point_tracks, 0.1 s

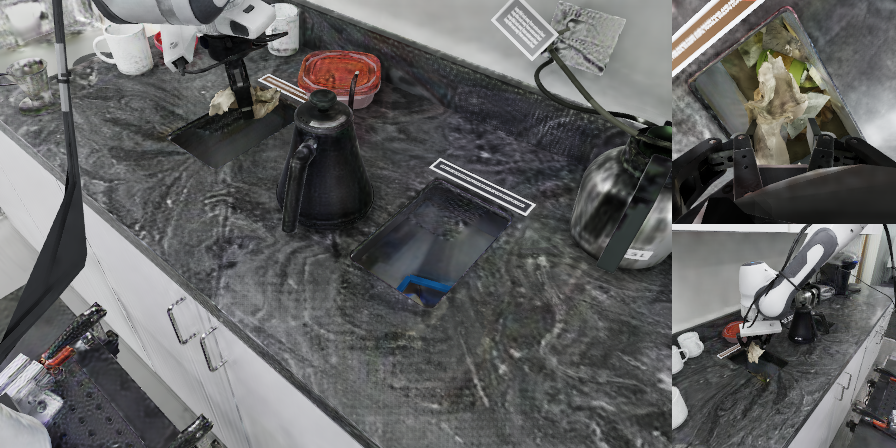R -169 -221 946, 7 62 78, 27 74 -61, 50. Camera 557, 0 -70 -72
0: (230.5, 48.2, 0.852)
1: (242.2, 94.4, 0.968)
2: (248.4, 117.1, 0.925)

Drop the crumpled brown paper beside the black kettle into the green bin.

0: (237.0, 59.3, 0.887)
1: (250.1, 108.8, 0.990)
2: (253.6, 118.2, 0.971)
